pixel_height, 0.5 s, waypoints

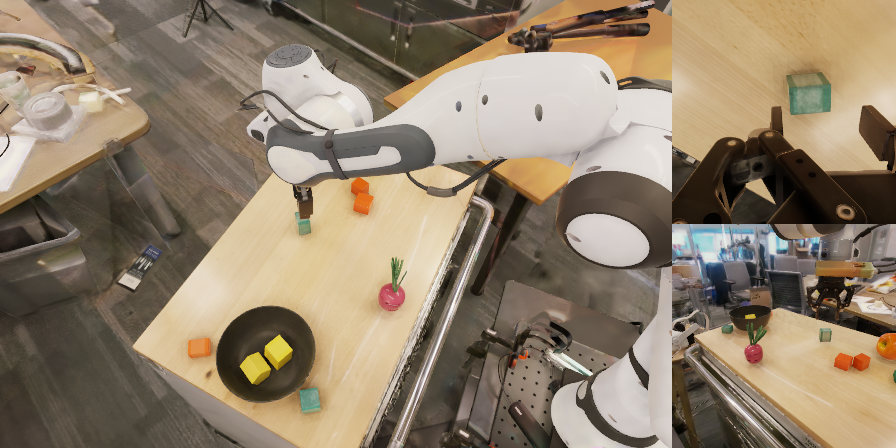R -70 727 574, 0 100 0, 22 0 -98, 60. Camera 815, 0 81 58, 100 0 0

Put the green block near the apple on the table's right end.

R303223021500492500501
